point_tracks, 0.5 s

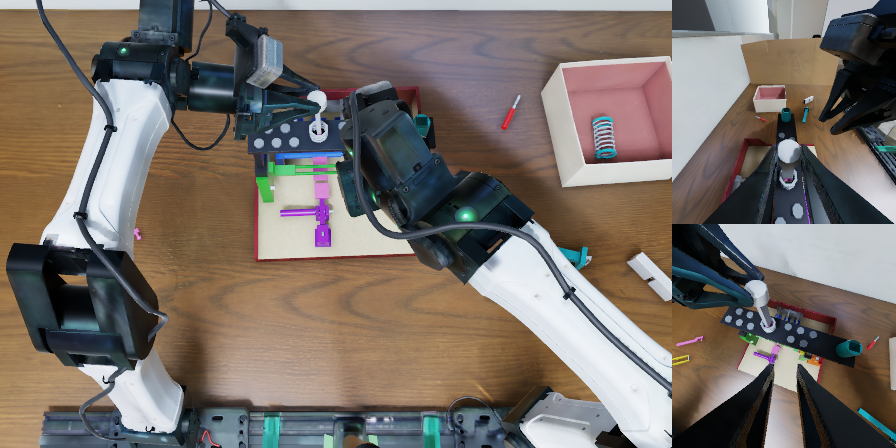R 35 -83 688, -24 -38 89, 94 -33 11, 24. L -32 -154 691, 97 4 24, 4 94 -34, 23. Camera 900, 0 -32 -95
0: (398.2, 187.3, 0.581)
1: (348.1, 161.5, 0.685)
2: (381.6, 150.2, 0.690)
10: (209.9, 89.0, 0.663)
11: (310.4, 114.2, 0.684)
12: (309.5, 83.7, 0.699)

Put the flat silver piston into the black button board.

0: (398.1, 187.4, 0.581)
1: (348.1, 161.5, 0.685)
2: (381.4, 150.2, 0.690)
10: (211.2, 93.6, 0.666)
11: (310.8, 110.4, 0.692)
12: (310.4, 96.1, 0.698)
